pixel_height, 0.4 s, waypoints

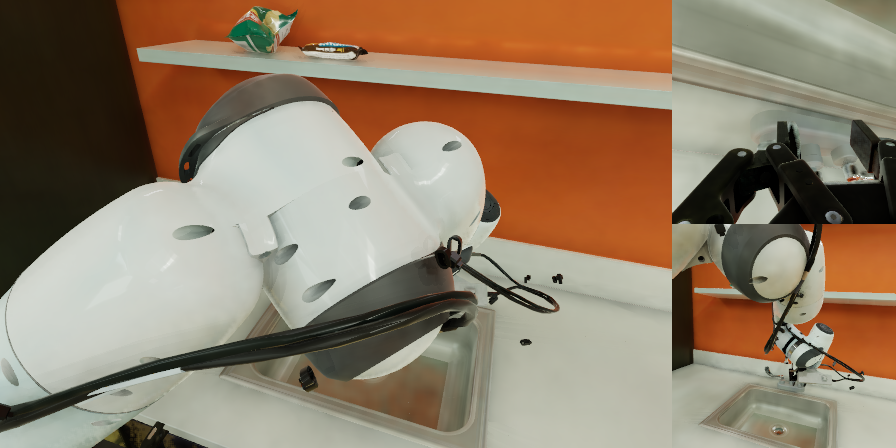R 165 594 731, -12 85 51, -99 -8 -10, 50. Camera 786, 0 53 85, 100 0 0

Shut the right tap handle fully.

R436279191505465479499
